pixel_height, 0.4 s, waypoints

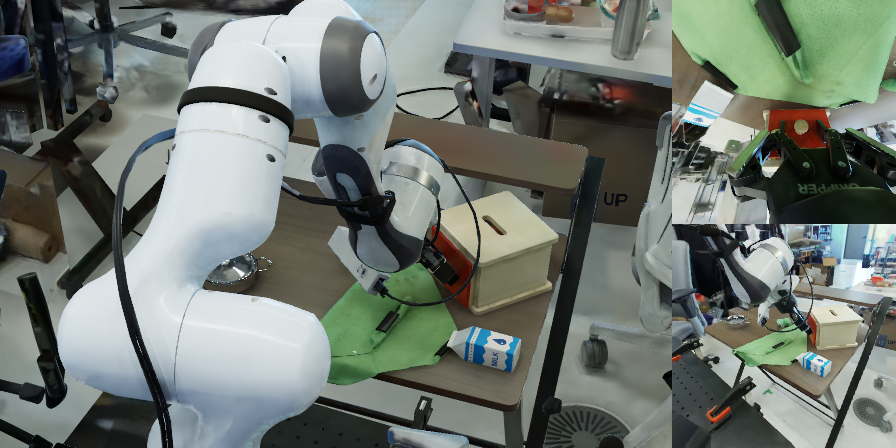R 172 1074 1349, 53 81 26, -45 1 89, 56. Camera 1129, 0 59 81, 100 0 0

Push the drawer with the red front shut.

R450267052499500502499
